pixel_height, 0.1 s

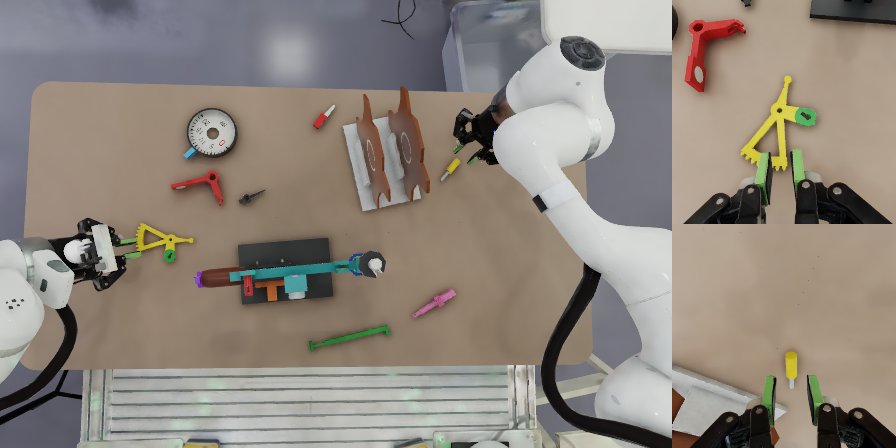R 330 961 229, -17 96 -20, 76 0 -64, 27. L -342 957 29, 53 83 16, 31 -1 -95, 17. Camera 1020, 6 99 8, 100 -6 0

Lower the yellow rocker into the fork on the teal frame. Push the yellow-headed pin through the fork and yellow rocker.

R467153059500500500501 L130249056501501499501
